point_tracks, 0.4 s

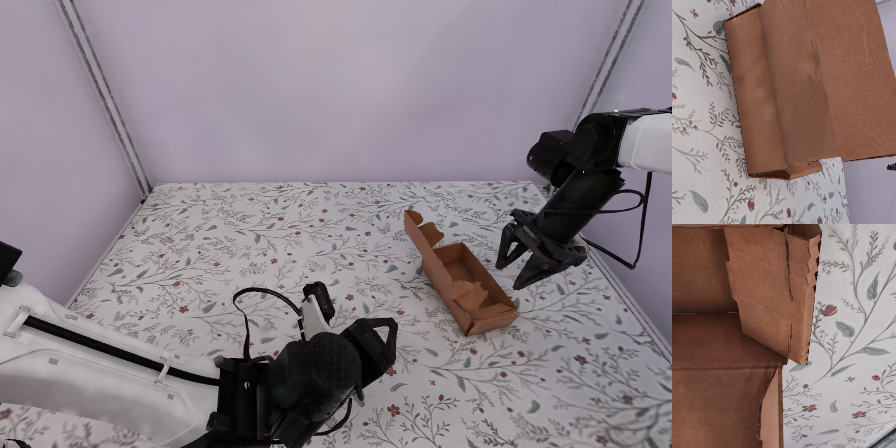R 280 79 566, -38 77 51, 26 62 -74, 43. L 65 153 500, 61 -25 75, 48 -64 -60, 39. Camera 578, -2 -77 -64
0: (565.0, 214.6, 0.504)
1: (499.7, 259.8, 0.589)
2: (524.3, 288.3, 0.542)
10: (328.5, 382.0, 0.410)
11: (394.2, 322.5, 0.482)
12: (370.7, 341.5, 0.517)

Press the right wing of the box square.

0: (537.3, 243.9, 0.538)
1: (486.7, 281.0, 0.633)
2: (507.5, 309.3, 0.588)
10: (328.3, 381.8, 0.410)
11: (394.0, 322.7, 0.482)
12: (370.8, 341.4, 0.517)
